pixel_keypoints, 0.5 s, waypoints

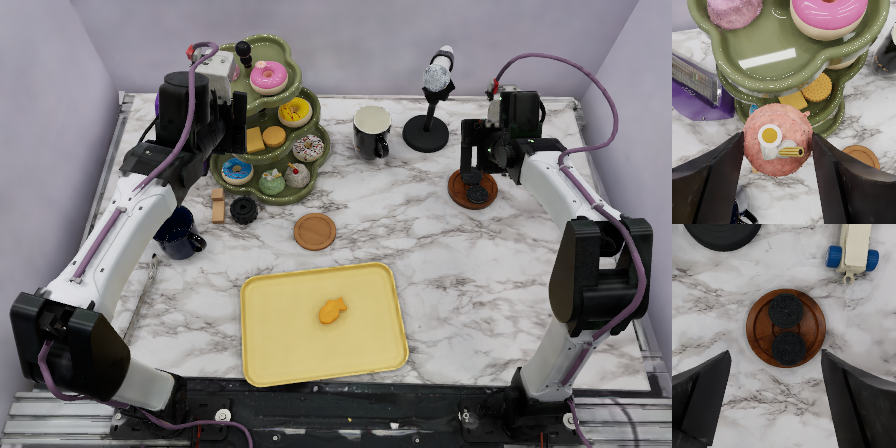R 296 -129 1035, -3 -25 97, 100 -4 2, 75. L -191 -170 887, 12 -53 84, 99 15 -5, 55. Camera 955, 0 -51 -86

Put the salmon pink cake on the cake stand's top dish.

R666419501623406501669404501 L359363492398319486378314486
